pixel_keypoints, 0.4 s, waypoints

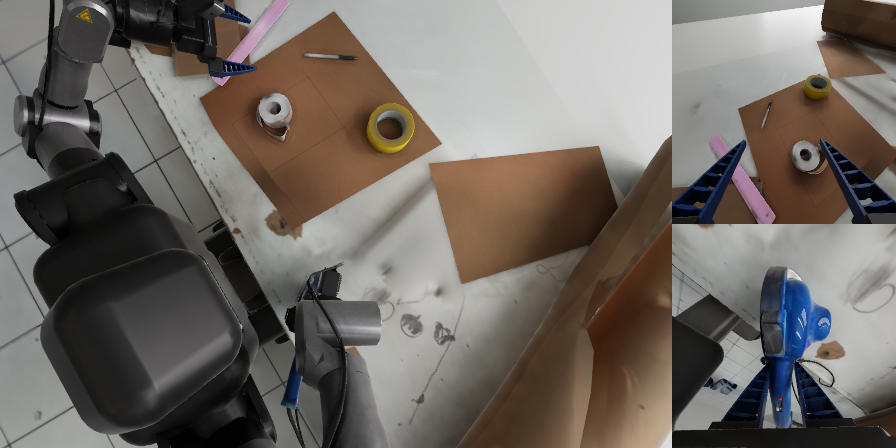R -57 229 774, -21 28 94, 95 29 13, 32. L -187 -380 736, 81 -7 58, 14 99 -7, 101. Camera 933, 0 -7 -100

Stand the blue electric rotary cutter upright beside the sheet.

R482656475469655481478658476
